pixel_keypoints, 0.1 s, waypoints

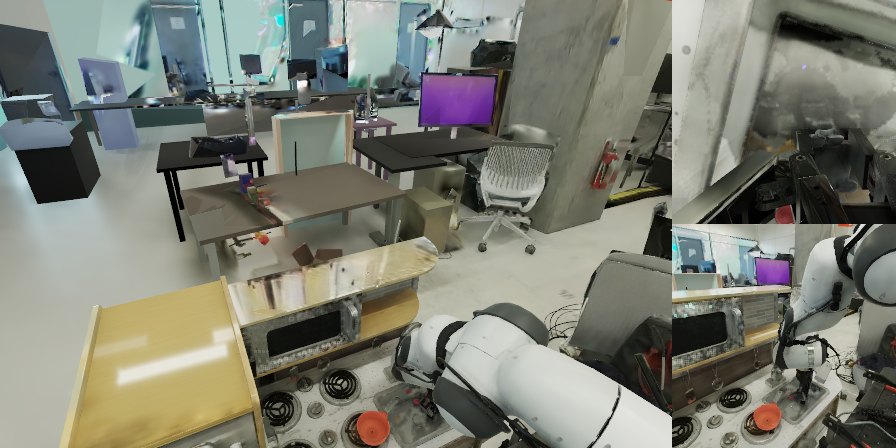R 309 591 1113, 3 90 43, -75 30 -59, 29. Camera 991, 0 -88 -47

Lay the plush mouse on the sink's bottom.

R601739499604769503592789496
